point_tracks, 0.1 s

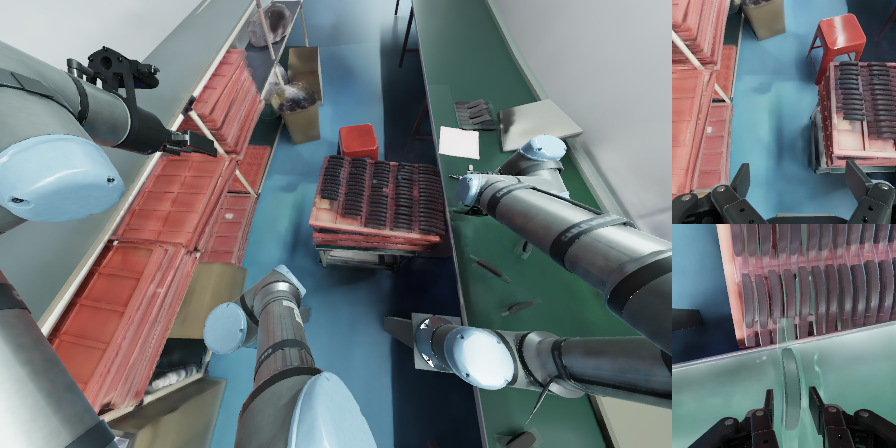R 512 -58 741, 5 39 92, 25 -90 37, 35. L -323 -167 450, 7 -8 99, 100 7 -7, 88. Camera 1009, -5 -40 -92
0: (489.9, 192.0, 0.631)
1: (468.7, 215.2, 0.731)
2: (468.5, 202.8, 0.751)
10: (143.1, 132.5, 0.330)
11: (219.9, 153.5, 0.446)
12: (176.4, 151.4, 0.453)

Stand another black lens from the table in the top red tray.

0: (486.6, 194.6, 0.645)
1: (466.3, 217.1, 0.745)
2: (466.2, 204.8, 0.766)
